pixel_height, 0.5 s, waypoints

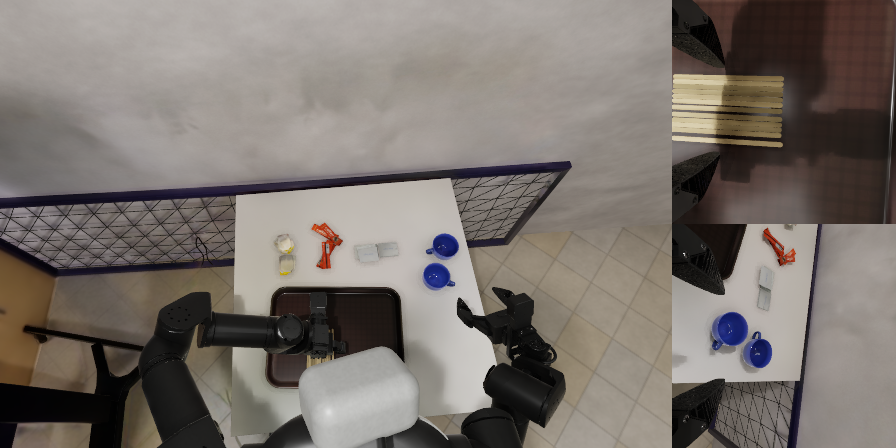R 358 1071 319, -22 59 78, 96 -1 28, 92. L -61 1303 201, 0 100 0, 100 0 0, 91. Camera 1316, -1 90 44, 100 1 0

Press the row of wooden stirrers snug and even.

L320353000500499500501
